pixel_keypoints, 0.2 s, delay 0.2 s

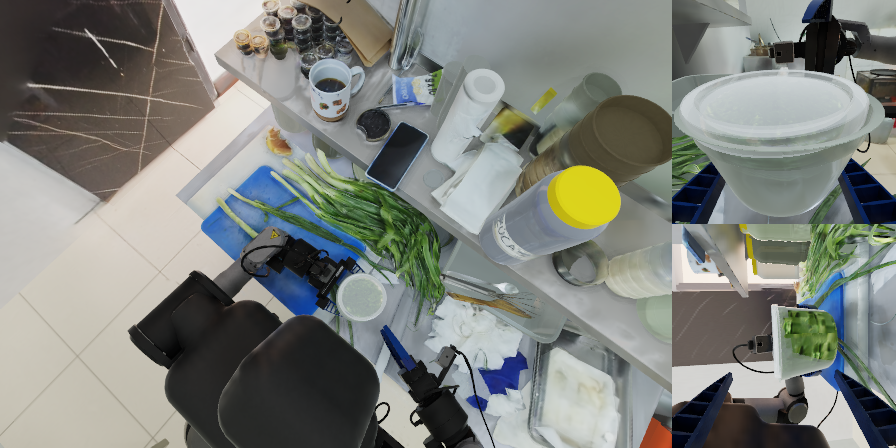R 116 259 793, -53 -77 35, 6 37 93, 102. L 62 199 881, 81 57 -11, -58 78 -25, 90. Camera 1014, 0 -31 -95

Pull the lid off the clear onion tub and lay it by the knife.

R579732501550660504546665496 L487573500515629506531596494
